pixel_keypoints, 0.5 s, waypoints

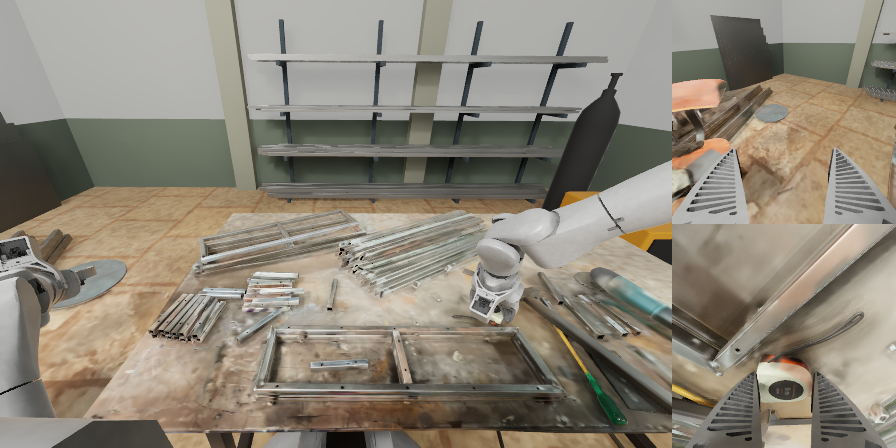R 420 234 734, 35 60 72, -72 -32 62, 71. L -633 129 614, -61 7 79, 75 -28 60, 119. Base. Camera 565, 1 -89 -46

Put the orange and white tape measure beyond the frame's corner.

R657601500676645494634614507 L210594500 B500500500
